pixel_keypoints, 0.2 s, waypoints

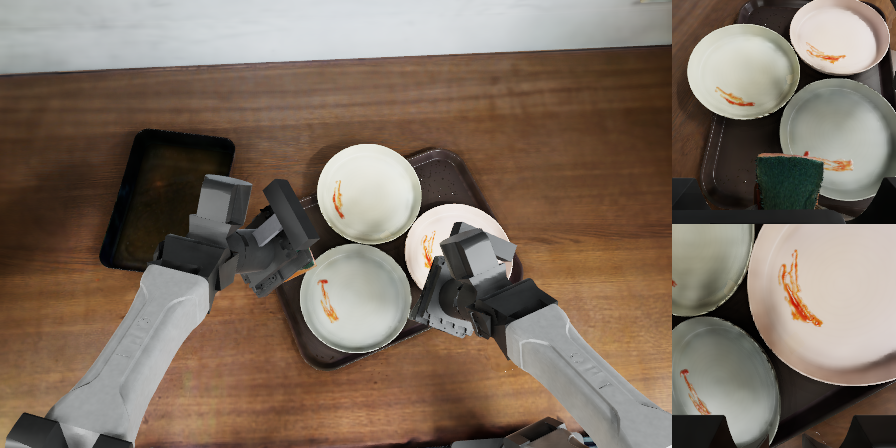R 135 149 869, -25 4 97, 90 37 21, 28. L -88 58 842, 54 -1 84, 48 83 -29, 44. Camera 926, 1 -36 -93

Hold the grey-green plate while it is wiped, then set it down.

R617651503572623504595638503 L410580521468603514466585500
